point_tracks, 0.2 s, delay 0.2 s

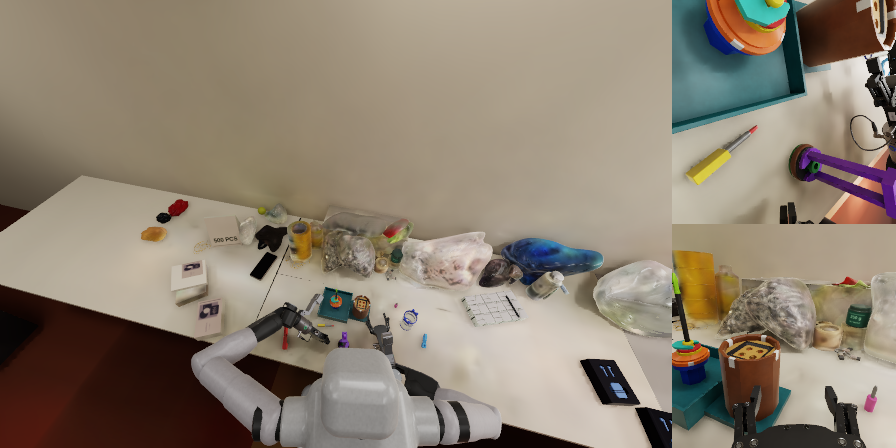R 191 441 1193, -16 -71 69, 99 -13 9, 70. L -38 537 1153, 60 65 46, 71 -17 -68, 0. Camera 1269, 2 -65 -76
0: (383.8, 343.9, 1.110)
1: (367.2, 319.1, 1.189)
2: (385.8, 316.0, 1.197)
10: (310.5, 329.9, 1.098)
11: (329.1, 342.3, 1.146)
12: (326.0, 341.7, 1.160)

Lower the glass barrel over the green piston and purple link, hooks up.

0: (381.8, 344.1, 1.113)
1: (372.7, 316.7, 1.203)
2: (391.8, 319.8, 1.196)
10: (310.5, 329.9, 1.098)
11: (329.1, 342.4, 1.146)
12: (326.0, 341.7, 1.160)
